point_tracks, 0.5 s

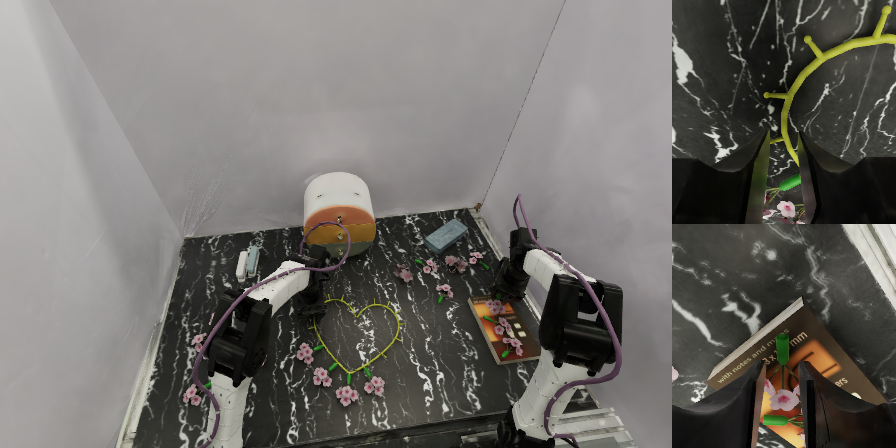R 489 209 949, 22 43 88, 84 38 -39, 29. L -67 276 940, 2 58 81, 99 -11 6, 22. Camera 892, -3 -70 -72
0: (511.8, 283.9, 0.844)
1: (492.6, 290.7, 0.959)
2: (509.8, 298.4, 0.940)
10: (309.8, 302.4, 0.842)
11: (320.4, 317.2, 0.941)
12: (306.1, 318.9, 0.938)

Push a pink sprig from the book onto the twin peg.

0: (510.0, 284.7, 0.852)
1: (496.1, 293.8, 0.961)
2: (503.0, 297.0, 0.953)
10: (311.0, 303.1, 0.854)
11: (317.5, 318.6, 0.951)
12: (310.7, 319.4, 0.950)
